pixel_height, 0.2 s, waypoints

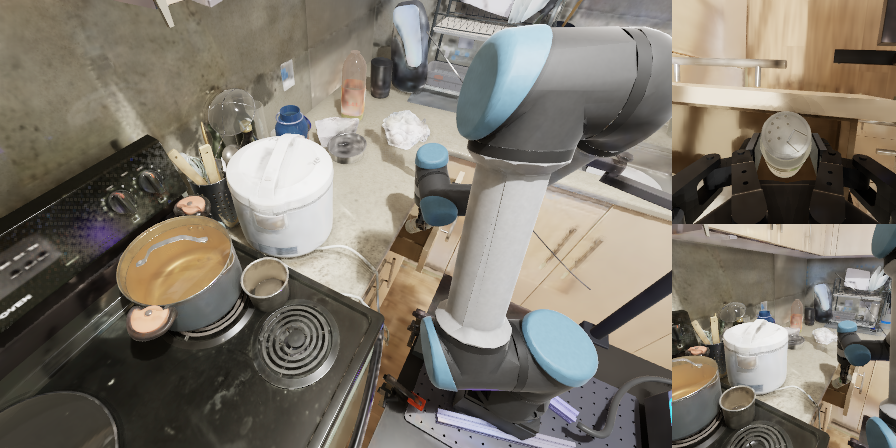R 282 740 671, 18 97 16, -43 22 -87, 42. Camera 885, 0 75 66, 100 0 0

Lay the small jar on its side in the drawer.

R417225113504507525460
